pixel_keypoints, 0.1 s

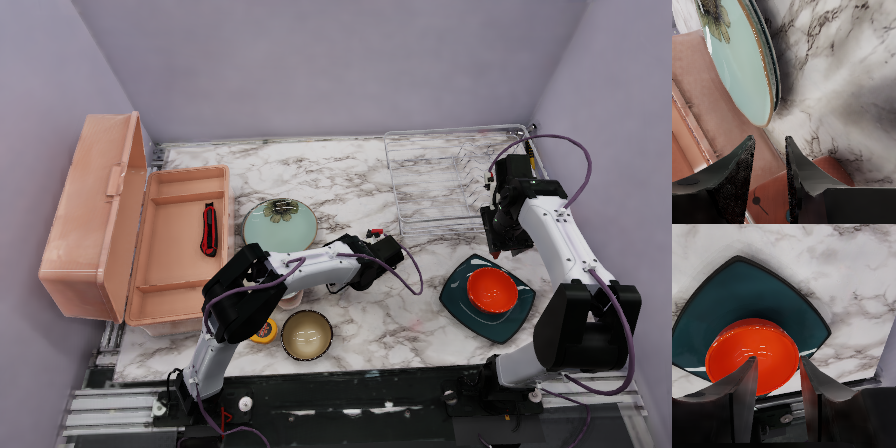R 371 59 897, 20 31 93, 98 -15 -16, 34. L -53 81 967, -40 -22 89, 37 85 38, 26. Camera 924, -1 -55 -84

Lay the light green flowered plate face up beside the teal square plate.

R677517500651542501680537499 L495582526477565520469539514
